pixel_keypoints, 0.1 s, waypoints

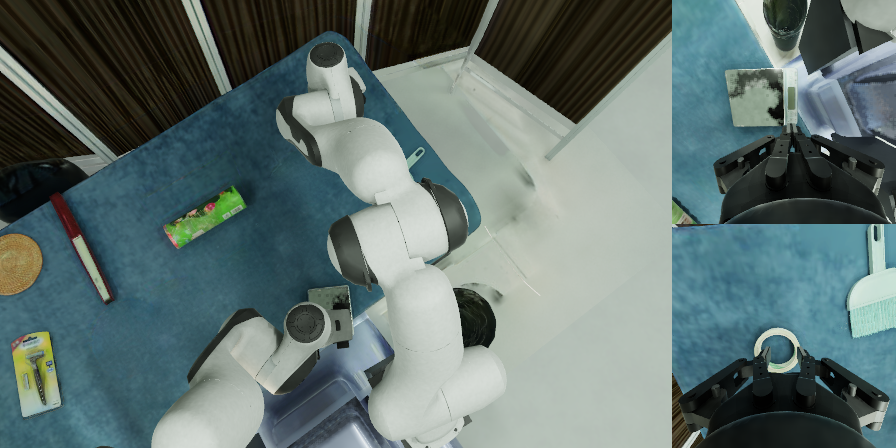R -20 -253 1353, 0 27 96, 49 84 -23, 43. L -55 261 1231, 0 26 97, 11 96 -26, 1. Camera 1313, 0 -26 -97

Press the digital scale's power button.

R492323500488344499497368501 L475661509478670509477661507
